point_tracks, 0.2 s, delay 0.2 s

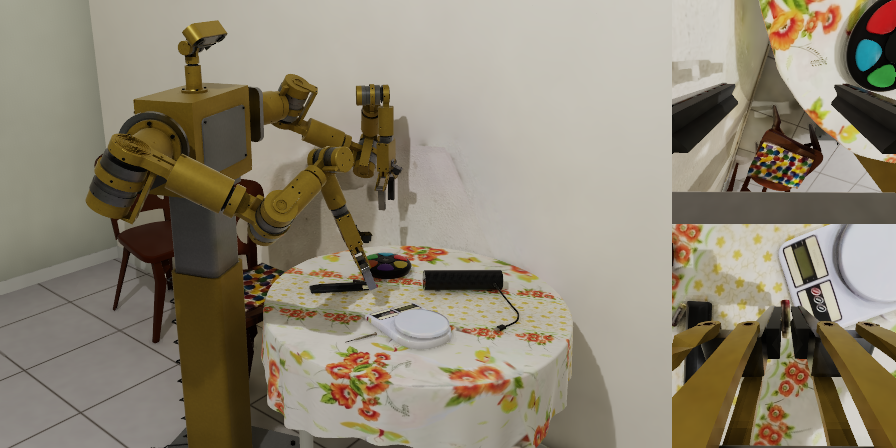R 92 158 1861, 36 85 39, 19 34 -92, 9. L 170 -59 2296, 4 94 35, -35 34 -87, 91. Camera 875, 0 -94 -34
0: (354.5, 245.4, 1.814)
1: (368.8, 280.0, 1.874)
2: (371.4, 284.5, 1.848)
10: (386.4, 171.9, 2.254)
11: (382.0, 211.7, 2.248)
12: (391.4, 201.2, 2.345)

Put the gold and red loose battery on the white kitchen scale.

0: (391.7, 260.2, 1.722)
1: (403.8, 295.2, 1.787)
2: (408.1, 298.8, 1.767)
10: (386.4, 171.8, 2.254)
11: (382.0, 211.7, 2.248)
12: (391.4, 201.2, 2.344)
